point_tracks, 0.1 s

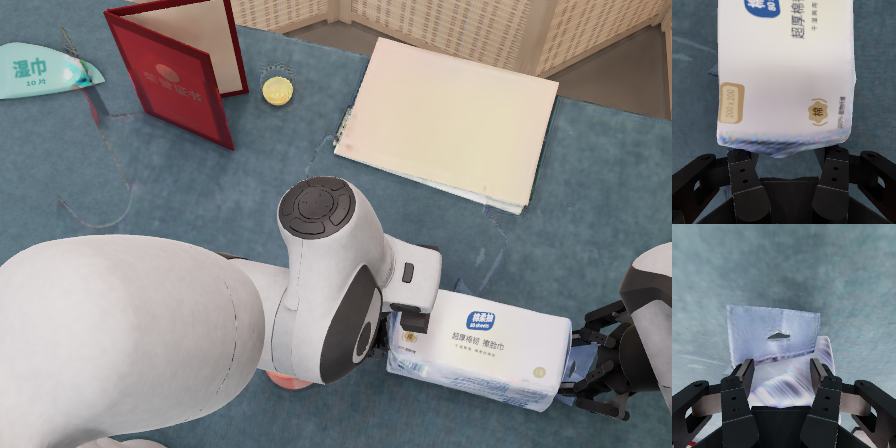R 288 173 911, -47 23 85, -23 90 -37, 50. L 64 122 929, 25 42 87, -22 90 -37, 50. Camera 1005, 0 -38 -92
0: (650.6, 356.9, 0.809)
1: (572.3, 336.9, 0.924)
2: (566.0, 391.9, 0.899)
10: (366.8, 288.2, 0.824)
11: (381.5, 347.8, 0.916)
12: (392.1, 295.1, 0.942)

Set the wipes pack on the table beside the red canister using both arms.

0: (653.0, 363.3, 0.809)
1: (572.1, 344.8, 0.922)
2: (568.5, 400.5, 0.896)
10: (373.7, 310.1, 0.815)
11: (389.6, 367.7, 0.906)
12: (398.4, 313.2, 0.933)
